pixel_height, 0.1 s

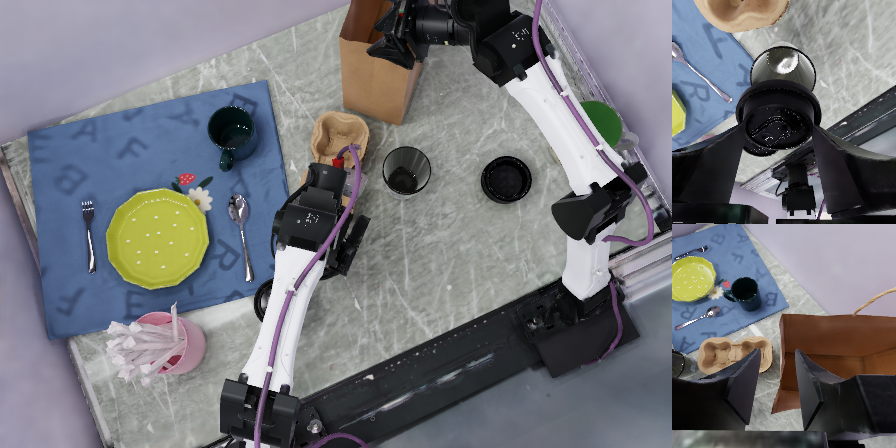R 56 972 508, -88 42 23, 26 1 96, 40. L -37 1135 201, 9 98 18, 91 -1 -40, 73. Camera 1309, -1 98 21, 100 1 0

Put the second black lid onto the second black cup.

R374033349502502503501 L319256165495499503497
